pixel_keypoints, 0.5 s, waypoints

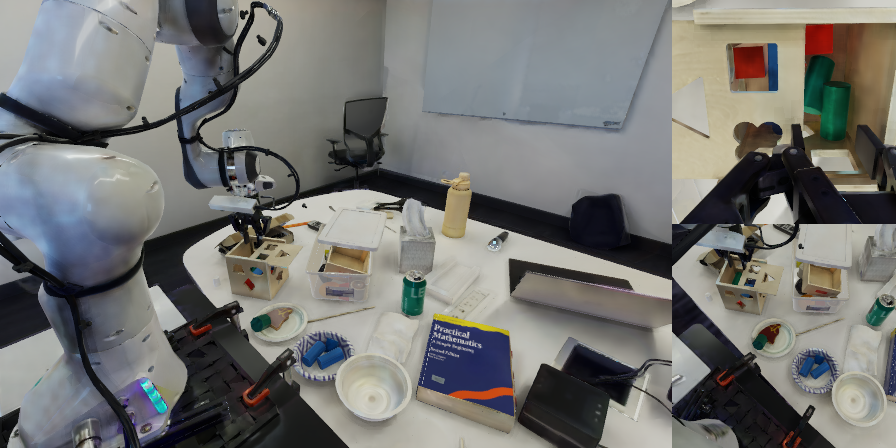R -261 55 1032, 2 90 44, -96 -11 27, 42. Camera 649, -2 -90 -44

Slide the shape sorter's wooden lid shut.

R454478434466535438449532436
